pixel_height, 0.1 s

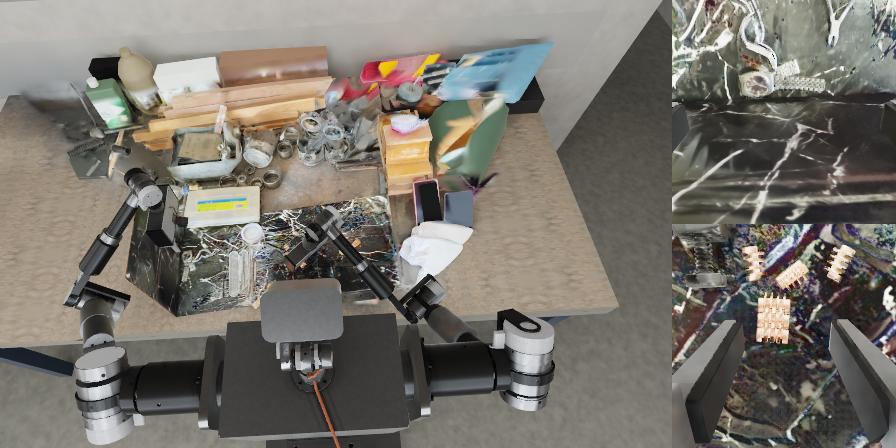R -137 1214 558, -20 96 20, 70 0 71, 35. L -505 1073 566, -1 100 -2, 10 -2 -100, 82. Camera 1272, -2 87 49, 100 2 0

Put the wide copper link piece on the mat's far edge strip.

R300258051501504502501 L179236199
